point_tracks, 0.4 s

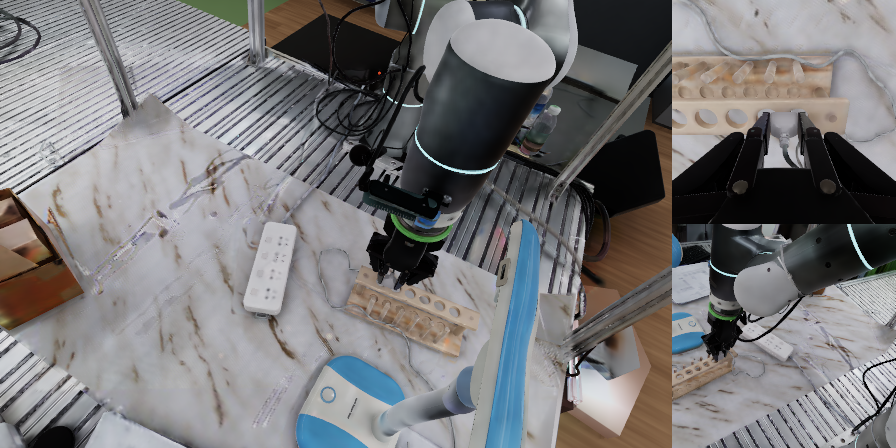R 101 104 680, -11 60 79, -92 -36 14, 24. Camera 692, 12 -60 -79
0: (407.5, 243.9, 0.585)
1: (401.2, 284.1, 0.677)
2: (379.1, 275.0, 0.683)

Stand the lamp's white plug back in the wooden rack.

0: (407.2, 243.7, 0.587)
1: (406.5, 286.2, 0.677)
2: (373.5, 272.6, 0.686)
